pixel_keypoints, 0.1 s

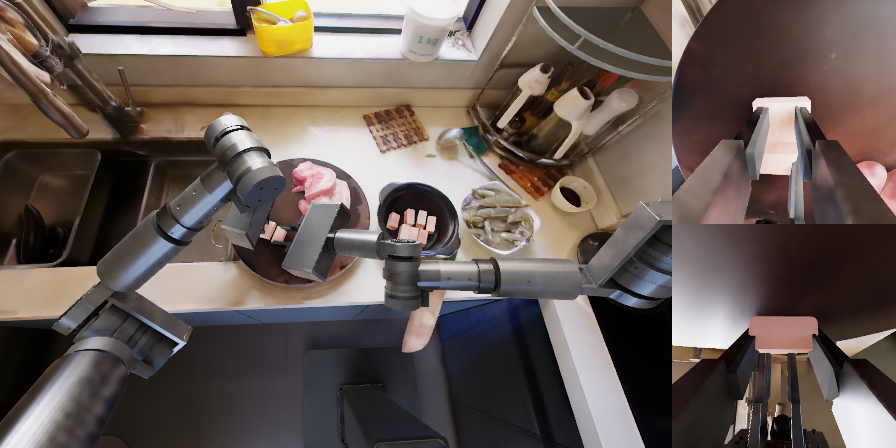R -124 26 635, -76 -3 65, -36 85 -38, 31. L -162 4 632, -9 37 92, 27 -88 39, 17. Camera 654, 5 -40 -92

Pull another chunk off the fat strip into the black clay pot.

R490524491454505491446531494 L419467500430494498426512502
